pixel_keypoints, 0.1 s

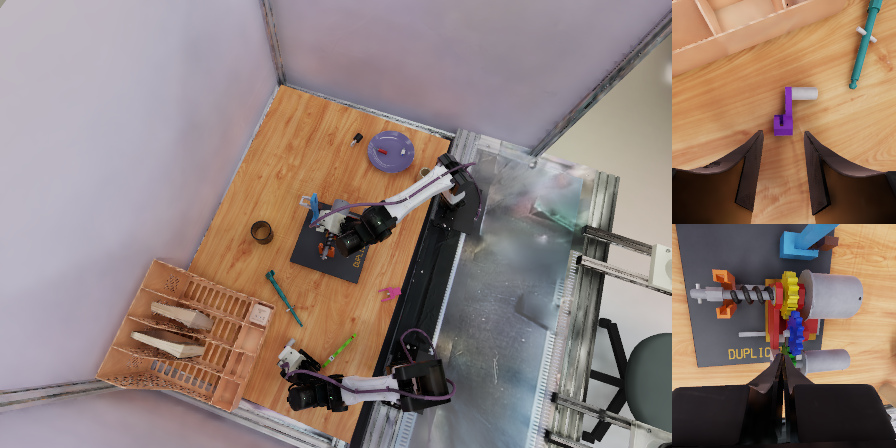R 42 27 1246, -46 -4 89, 26 -96 8, 0. L -125 422 1218, -60 -32 73, 65 -72 22, 37. Camera 1349, 0 -30 -95

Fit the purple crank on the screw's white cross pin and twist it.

R533517500512517500514508500 L482741500465696500454714502
